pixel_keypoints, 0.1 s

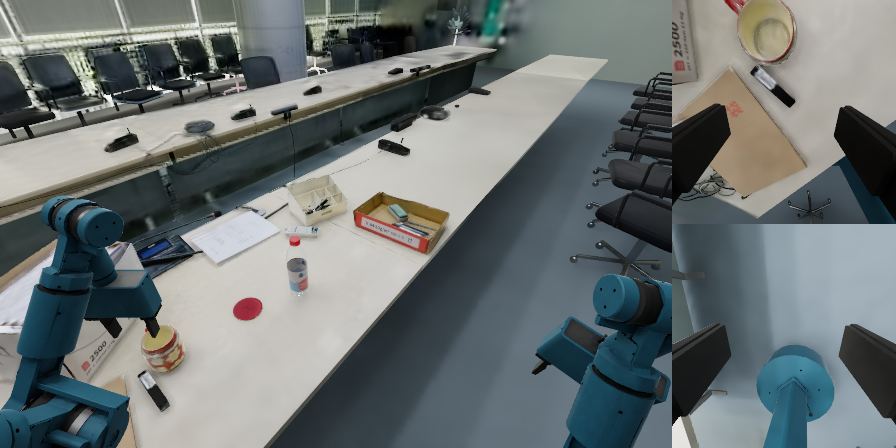R 423 301 605, 0 65 76, 71 53 -46, 72. L -422 222 672, -1 80 60, 100 0 2, 72. Base. Camera 797, 0 -82 -58

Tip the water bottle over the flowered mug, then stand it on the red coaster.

R761707500698711500748766500 L278600500 B503498500
